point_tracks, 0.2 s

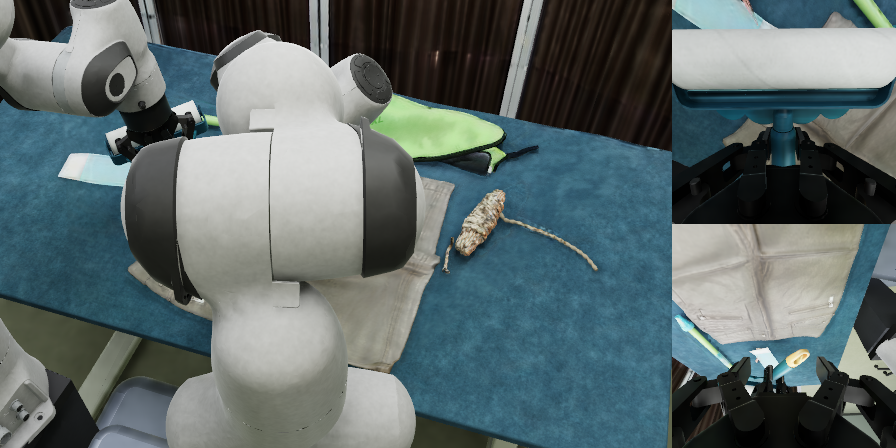R -131 -71 1221, -53 32 78, -42 71 -57, 74. L -280 -100 1339, 15 64 75, 91 -38 14, 25. Camera 1131, 0 -62 -78
0: (288.7, 146.5, 1.127)
1: (265.0, 157.2, 1.248)
2: (235.6, 198.5, 1.194)
10: (145.9, 111.0, 1.248)
11: (182.2, 159.5, 1.342)
12: (156.7, 169.4, 1.335)

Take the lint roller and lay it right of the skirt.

0: (278.9, 144.0, 1.160)
1: (253.5, 151.4, 1.279)
2: (224.6, 191.5, 1.226)
10: (150.6, 110.1, 1.255)
11: (176.8, 161.0, 1.348)
12: (167.2, 167.5, 1.341)
